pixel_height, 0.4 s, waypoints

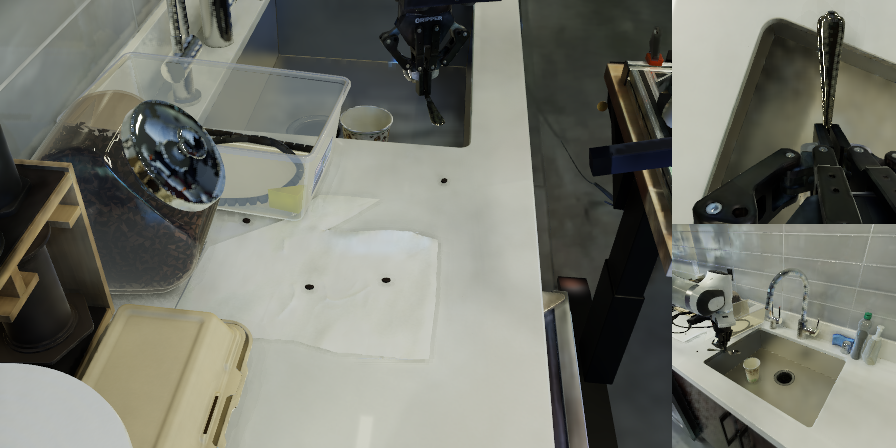R 124 544 961, 4 99 -14, -98 1 -19, 7. Camera 767, -1 64 76, 100 1 0

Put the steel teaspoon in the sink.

R409095126500500501493
